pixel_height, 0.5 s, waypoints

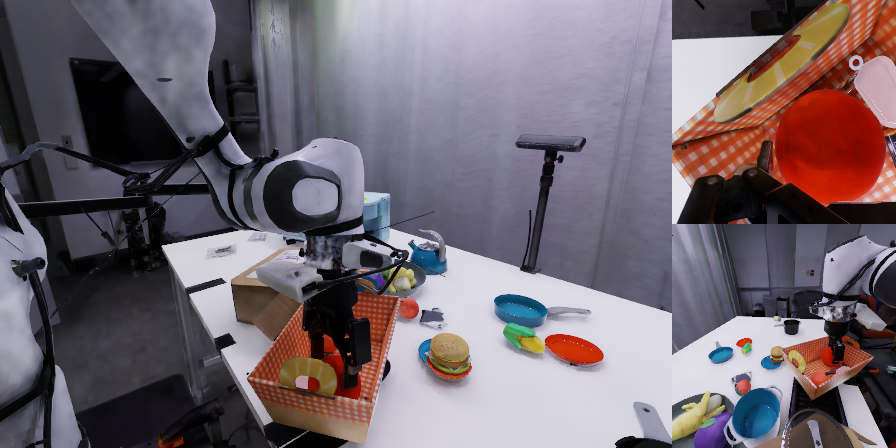R -18 354 423, -4 98 -19, -56 13 82, 88. Camera 446, -1 27 96, 100 4 0

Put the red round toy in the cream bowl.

R334376089500501500500
